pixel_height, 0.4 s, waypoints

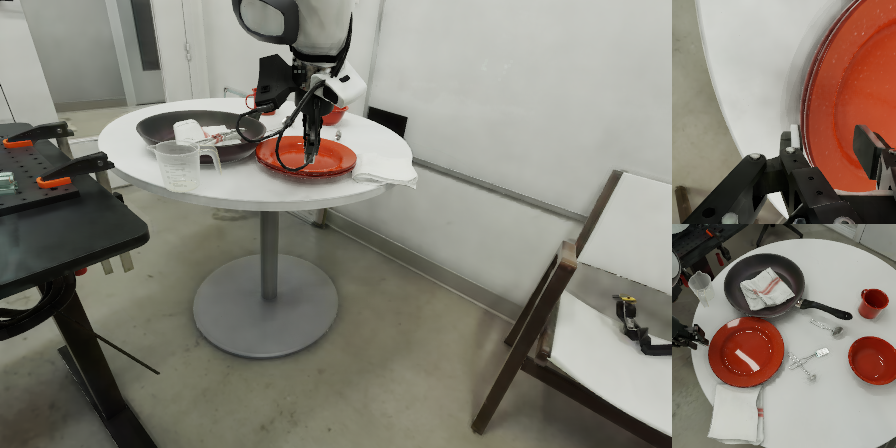R -30 254 690, -5 93 38, -10 -38 92, 43. Camera 340, 6 53 85, 99 -11 0

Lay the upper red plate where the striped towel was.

R308175019499500499501
